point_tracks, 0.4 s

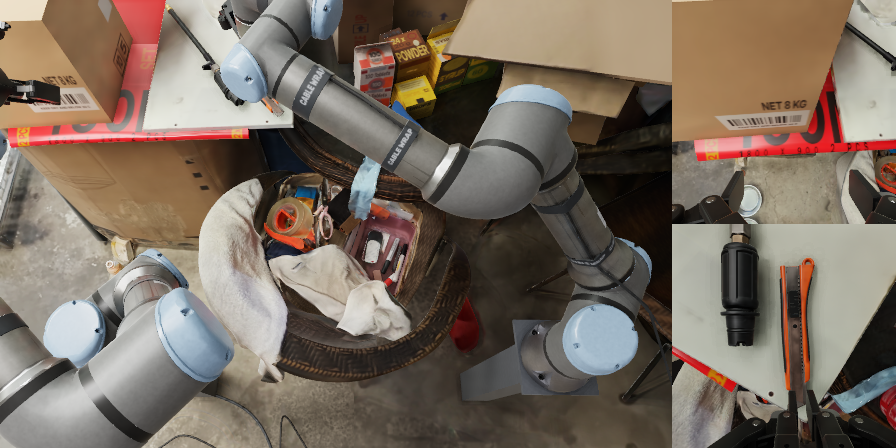R -136 -280 1026, 0 40 92, 83 -52 22, 12. L -535 -221 867, 2 -9 100, 100 2 -2, 88. Camera 1137, -1 -40 -92
0: (262.9, 48.9, 0.915)
1: (264.4, 93.9, 1.022)
2: (277.6, 86.9, 1.029)
10: (-15.4, 86.1, 0.747)
11: (64.2, 99.6, 0.866)
12: (4.2, 98.8, 0.868)

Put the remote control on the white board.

0: (262.4, 48.2, 0.915)
1: (266.1, 92.5, 1.023)
2: (275.2, 87.7, 1.028)
